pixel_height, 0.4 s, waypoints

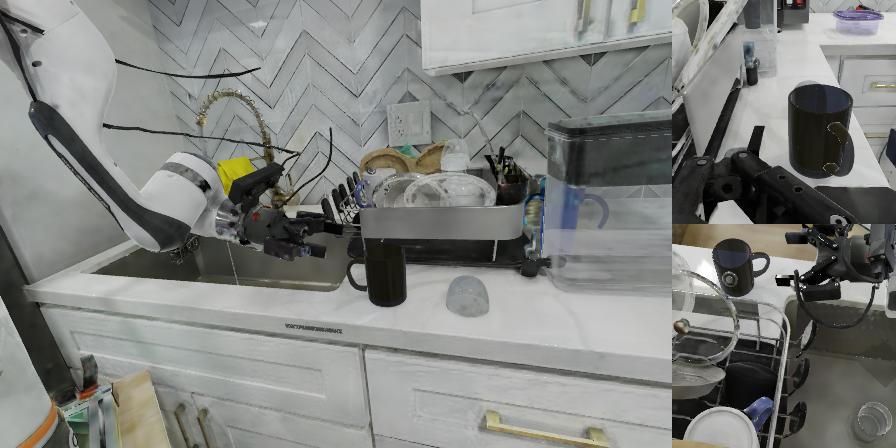R -26 220 536, 93 19 -32, -33 3 -94, 87. Camera 566, -4 33 94, 99 12 0

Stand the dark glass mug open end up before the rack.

R330234363499499501499
